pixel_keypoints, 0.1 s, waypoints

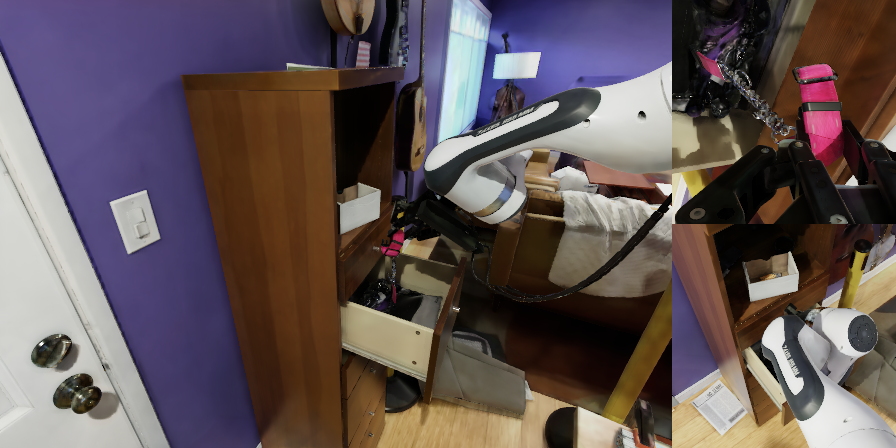R 152 29 813, -51 54 68, -83 -51 -22, 29. Camera 385, -3 -90 -44

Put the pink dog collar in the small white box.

R609425410562450417557446411
